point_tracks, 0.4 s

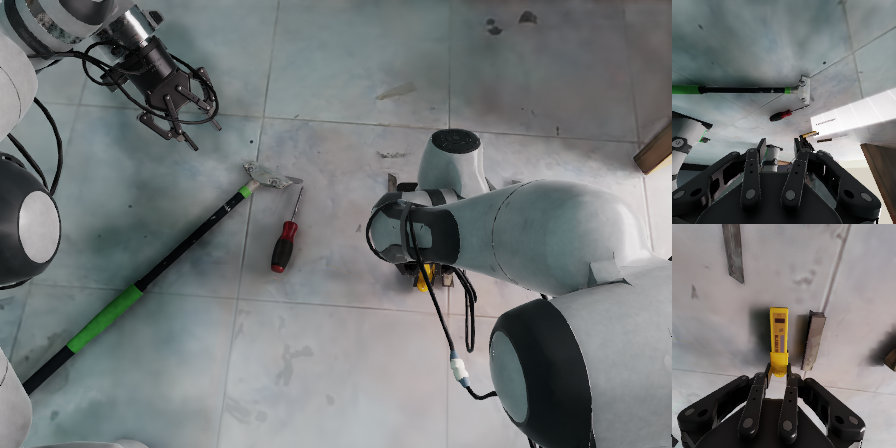R 162 103 1102, -1 63 78, 100 0 2, 27. L -225 -151 1014, 52 71 48, 68 -68 27, 50. Camera 1090, 0 -36 -93
0: (432.4, 240.2, 1.008)
1: (410.7, 279.2, 1.102)
2: (436.1, 279.2, 1.102)
10: (157.7, 77.5, 0.957)
11: (219.1, 122.7, 1.024)
12: (188.9, 148.8, 1.005)

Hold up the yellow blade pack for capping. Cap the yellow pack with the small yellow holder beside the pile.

0: (432.2, 240.5, 1.017)
1: (418.1, 279.2, 1.111)
2: (428.9, 279.3, 1.111)
10: (157.6, 77.5, 0.957)
11: (219.1, 122.7, 1.024)
12: (188.6, 148.9, 1.005)
